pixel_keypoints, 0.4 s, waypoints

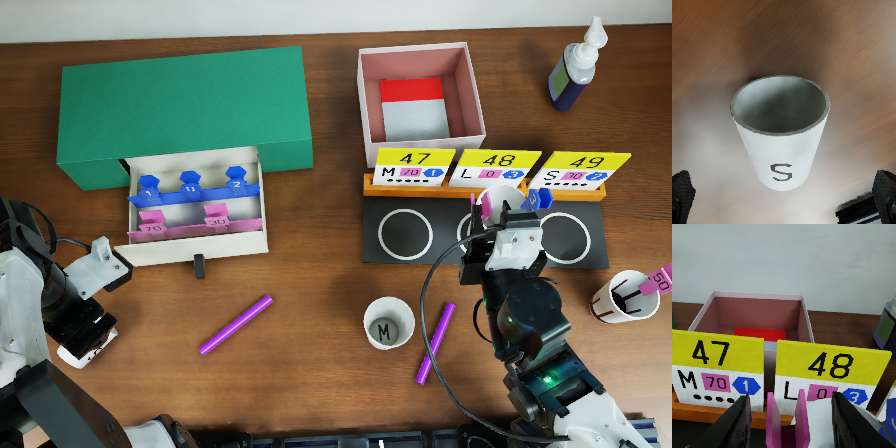R 210 -15 760, -4 -86 51, 100 -7 -5, 37. L -369 142 803, -9 46 88, 79 57 -21, 84. Camera 897, 1 -36 -93

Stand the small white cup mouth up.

R670606500630486500676482500 L234620576285691567235628565
